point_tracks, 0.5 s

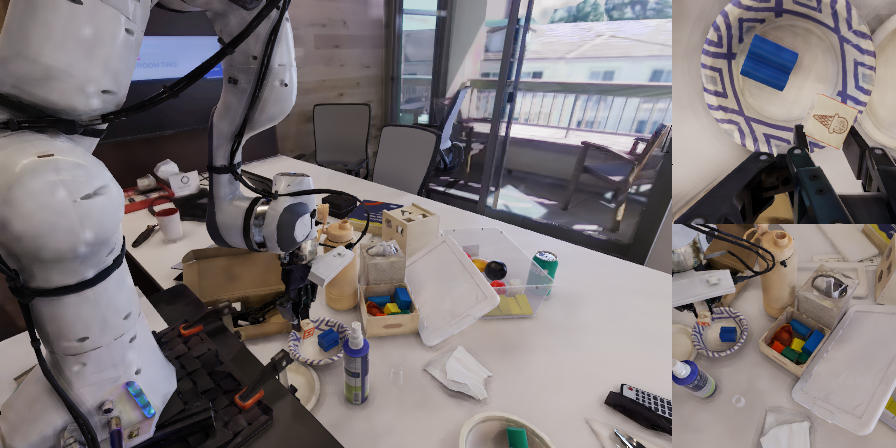R -80 224 800, 3 94 35, -46 32 -82, 32. Camera 632, -3 -90 -43
0: (297.7, 275.5, 0.758)
1: (307.2, 315.9, 0.821)
2: (294.8, 328.4, 0.778)

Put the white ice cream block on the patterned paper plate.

0: (300.8, 275.3, 0.762)
1: (309.5, 316.7, 0.821)
2: (300.1, 326.4, 0.788)
